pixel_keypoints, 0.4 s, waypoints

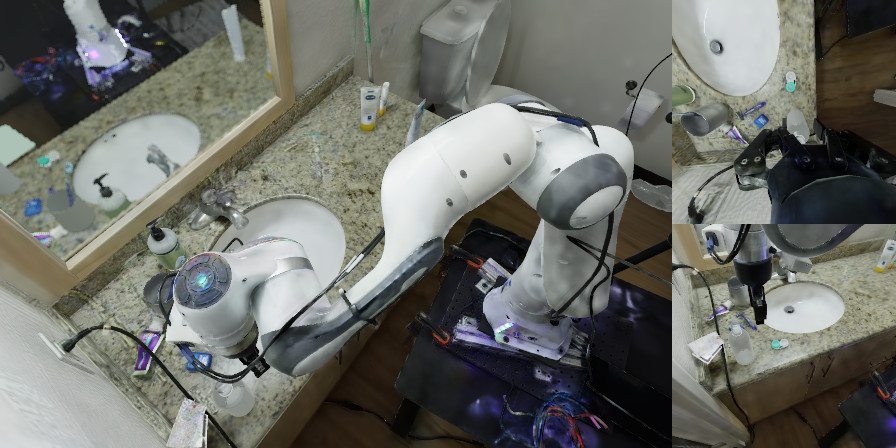R -168 244 770, -4 51 86, 68 64 -35, 52. Camera 974, 0 -53 -85

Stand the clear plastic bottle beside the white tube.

R365715452373714462395765452
